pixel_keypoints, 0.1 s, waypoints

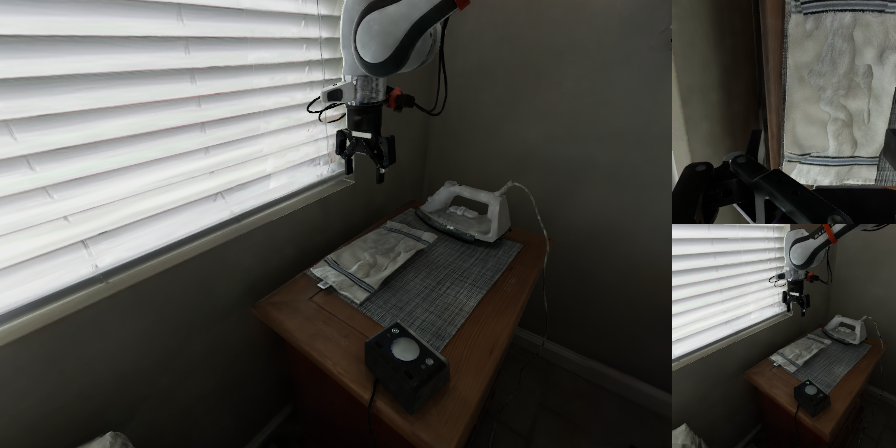R 65 -104 689, 5 87 49, 72 31 -62, 88. Camera 434, -4 -87 -49

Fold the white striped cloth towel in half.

R535353491519427490552442491
